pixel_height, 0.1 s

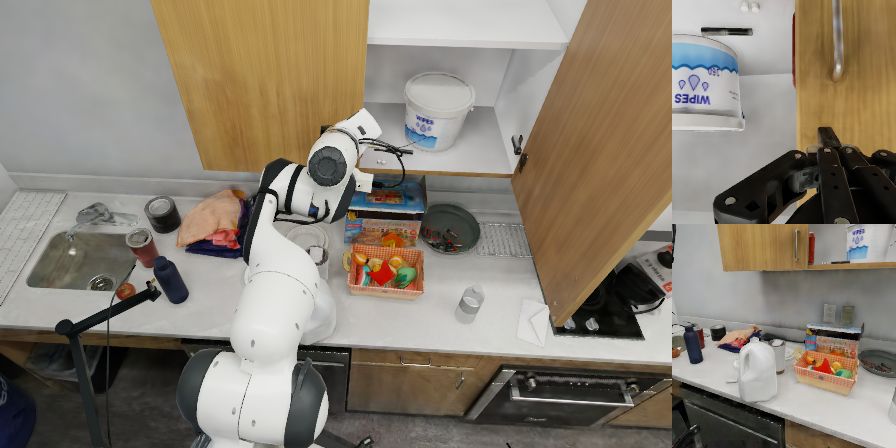R 39 680 859, 16 45 88, -98 0 18, 0. Camera 1374, 0 77 63, 100 0 0

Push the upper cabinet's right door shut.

R373149693502507499500
